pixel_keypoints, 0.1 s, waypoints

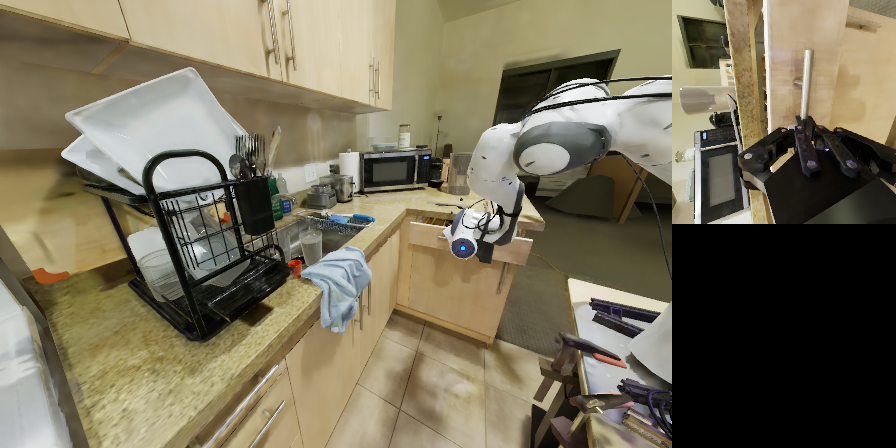R 607 83 997, 53 0 85, -13 99 8, 11. Camera 382, -5 -93 -36

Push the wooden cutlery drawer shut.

R626522539627517536626522535
